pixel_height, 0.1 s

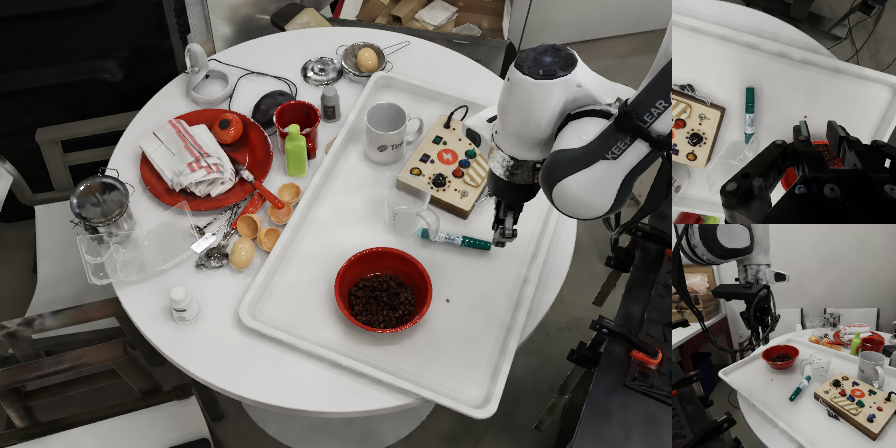R 244 949 642, 2 100 -4, -15 -3 -99, 22. Camera 1148, 0 82 57, 100 1 0

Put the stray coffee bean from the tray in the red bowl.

R480248162501493502499
